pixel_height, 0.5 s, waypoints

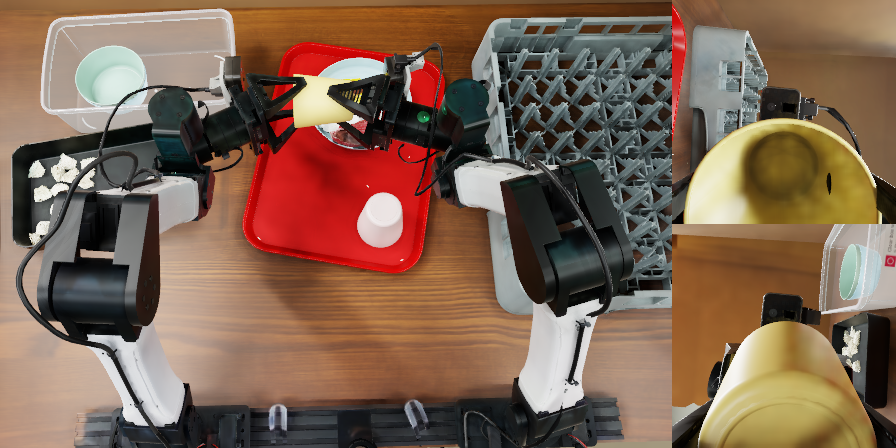R 3 723 428, -96 -1 28, 0 100 5, 64. L -54 723 434, 89 2 46, 0 -100 4, 76. Camera 914, 0 95 32, 100 0 0

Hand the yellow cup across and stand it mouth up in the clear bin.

R337104191500500500521 L298101190500500500459
